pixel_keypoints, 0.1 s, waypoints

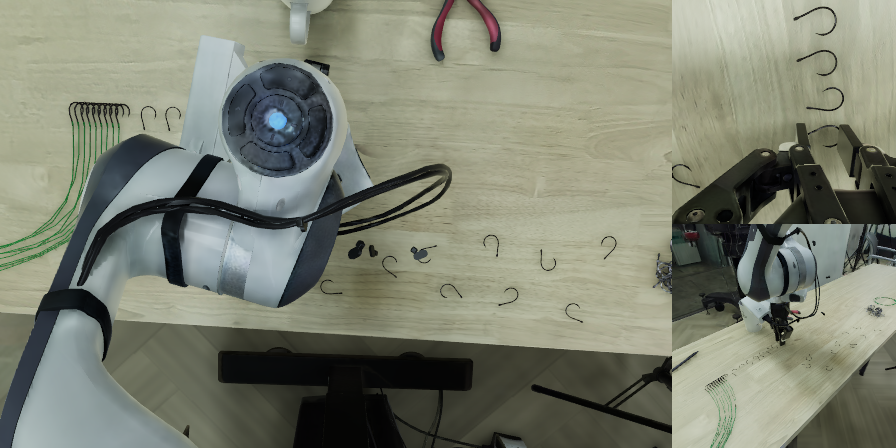R -34 -112 719, 0 -14 99, 23 -96 -14, 28. Camera 751, -2 15 -99

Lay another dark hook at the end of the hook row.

R465350508470364504475340509
